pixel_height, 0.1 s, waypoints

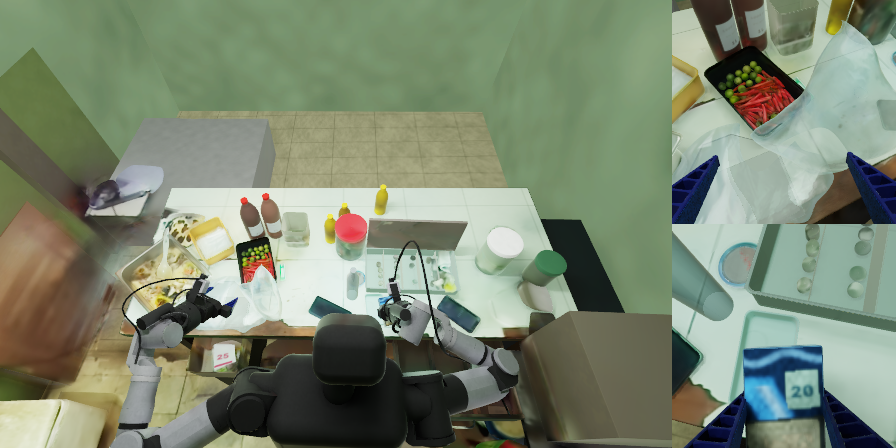R 173 1219 462, -19 82 54, 97 8 22, 56. L -418 1087 464, 34 59 73, 91 -3 -41, 103. Camera 1337, -2 82 57, 100 2 0

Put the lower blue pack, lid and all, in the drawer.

R392313106499501502485
